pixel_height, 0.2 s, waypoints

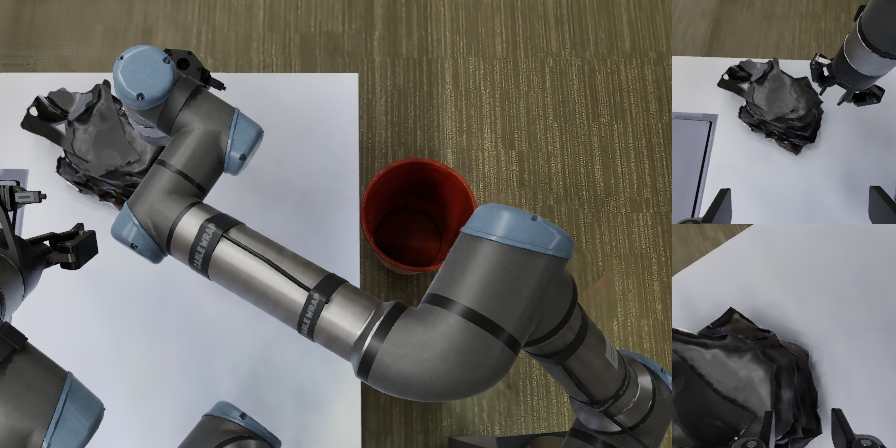R -275 1086 419, -14 98 10, 89 17 -43, 40. L -344 813 199, -5 86 51, 100 2 7, 88. Camera 1248, 0 97 25, 100 0 0

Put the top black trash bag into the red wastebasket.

R147141145498503502499
